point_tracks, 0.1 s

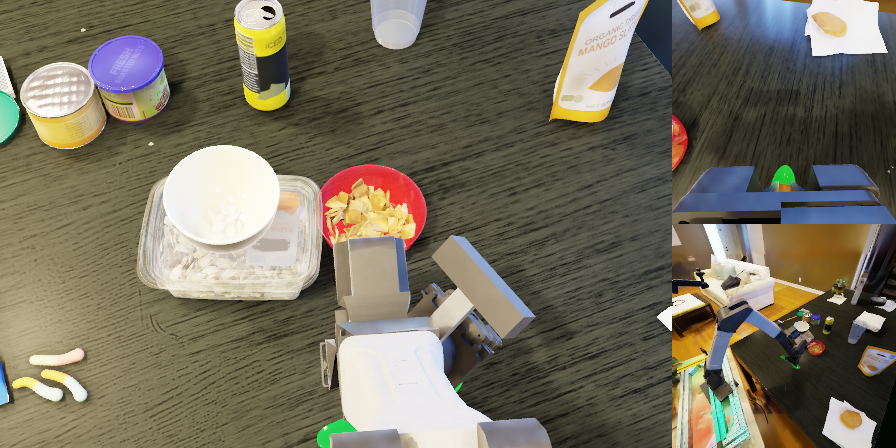R 101 151 798, 56 8 82, 56 69 -45, 13. Camera 788, 0 -54 -84
0: (375.7, 389.8, 0.699)
1: (429.8, 366.2, 0.805)
2: (450.6, 392.6, 0.790)

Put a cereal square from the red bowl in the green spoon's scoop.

0: (379.8, 387.0, 0.708)
1: (432.1, 366.9, 0.814)
2: (451.9, 391.4, 0.800)
